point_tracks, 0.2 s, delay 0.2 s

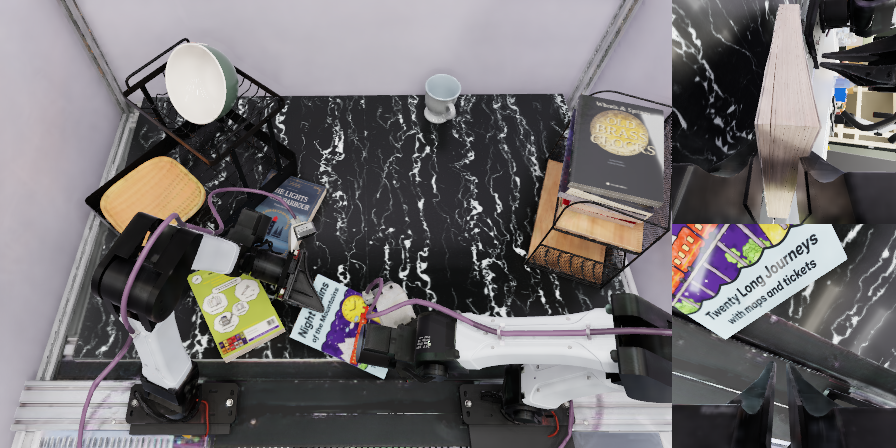R 133 245 901, -6 11 99, 87 -47 11, 9. L -34 157 966, 93 35 11, 19 -21 -96, 19. Camera 975, -1 -50 -86
0: (425.2, 371.1, 0.783)
1: (402.4, 363.2, 0.900)
2: (415.9, 355.3, 0.903)
10: (259.7, 284.1, 0.953)
11: (319.9, 304.2, 0.947)
12: (316.7, 305.3, 0.985)

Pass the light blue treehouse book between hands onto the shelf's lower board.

0: (443.1, 354.1, 0.757)
1: (416.6, 331.3, 0.877)
2: (435.1, 315.0, 0.873)
10: (251.7, 277.6, 0.934)
11: (312.4, 297.9, 0.940)
12: (310.8, 298.3, 0.959)
